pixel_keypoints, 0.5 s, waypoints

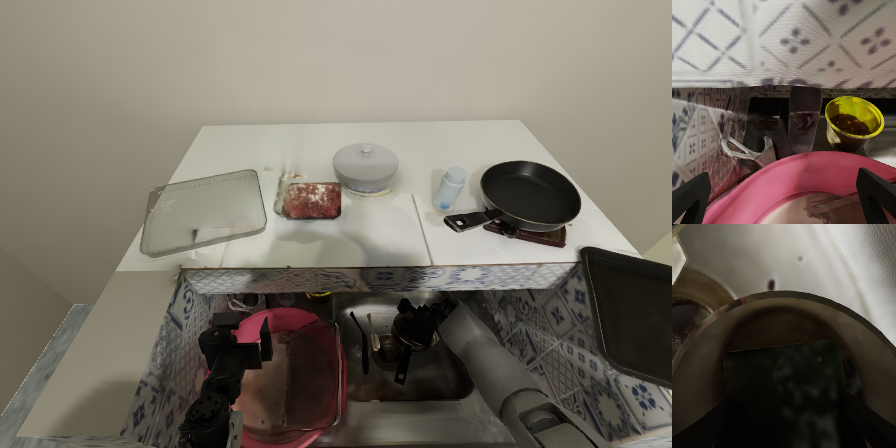R 260 355 1020, -31 48 82, 52 -64 57, 61. L -197 215 648, -2 -43 90, 100 -1 2, 89. Base. Camera 1032, 0 -69 -72

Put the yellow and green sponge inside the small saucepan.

R595647511571671513579645507 L393720500 B499501501
